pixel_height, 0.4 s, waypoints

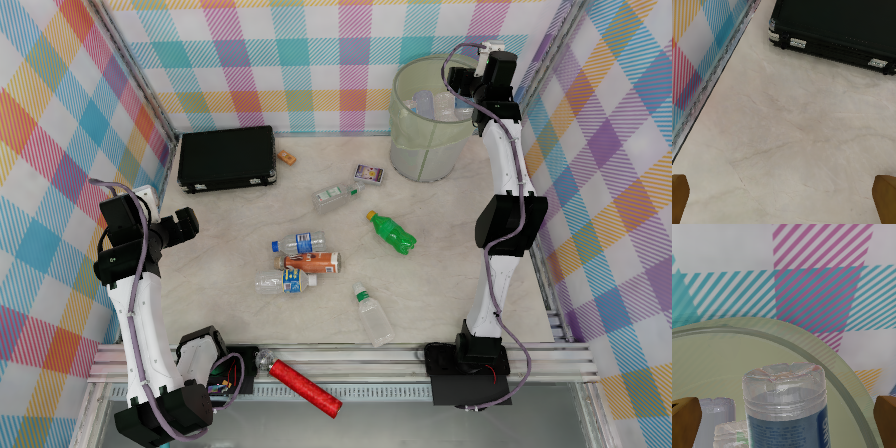R 348 641 814, 7 30 95, 100 -1 -7, 87. L -391 710 404, -19 71 68, 94 -7 34, 91. Camera 970, -1 87 50, 100 2 0

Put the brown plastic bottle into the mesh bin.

R474073330500500500501 L165227259499501502501
